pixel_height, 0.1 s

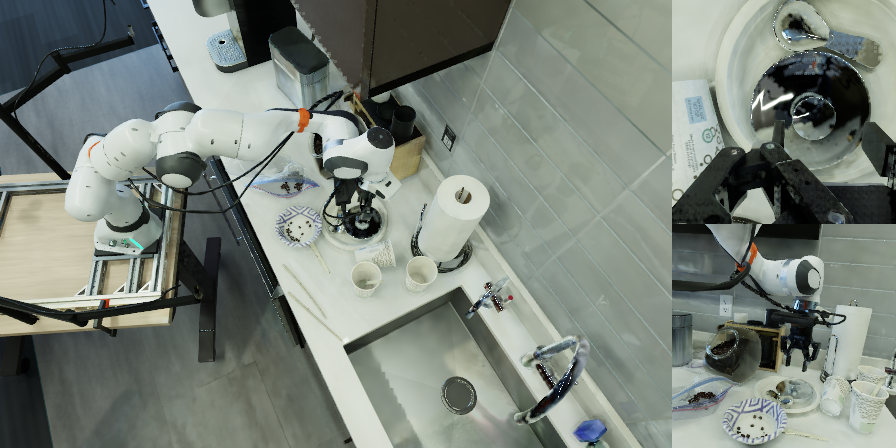R 77 1202 669, -8 100 -3, -6 2 100, 61. Camera 1307, 0 89 46, 100 0 0

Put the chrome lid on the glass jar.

R362209105503497503499
